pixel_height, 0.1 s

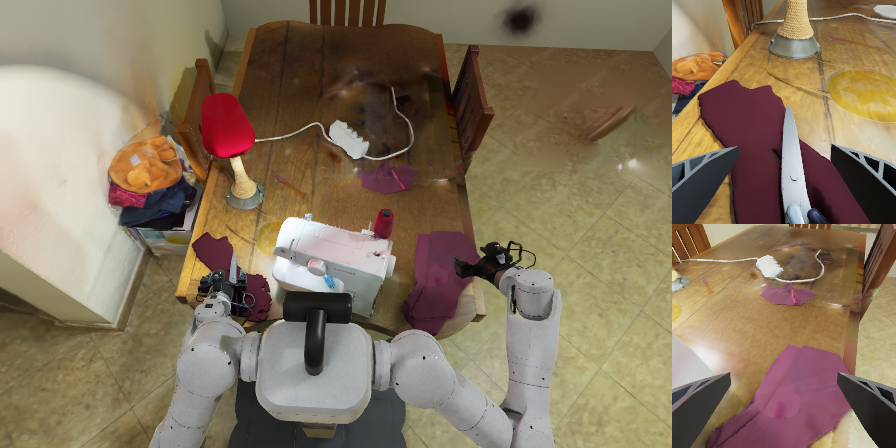R 413 1005 519, -27 61 74, 94 2 34, 89. L -329 1219 553, -6 55 83, 100 1 6, 90. Camera 1272, 2 85 53, 100 -3 0

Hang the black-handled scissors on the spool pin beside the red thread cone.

L232276042498497499500
